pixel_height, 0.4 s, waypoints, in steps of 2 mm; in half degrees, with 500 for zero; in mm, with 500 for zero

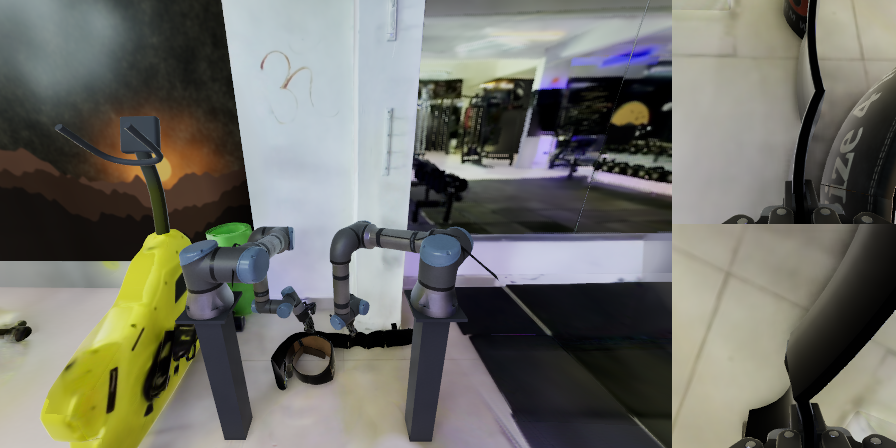R 69 1126 1191, 19 98 7, -43 2 90, 10. L -155 1122 1208, 46 88 -10, -4 -9 -99, 9. Camera 1212, -1 34 94, 100 2 0

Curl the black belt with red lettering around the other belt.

R353336044500530500490 L314333045500500500491
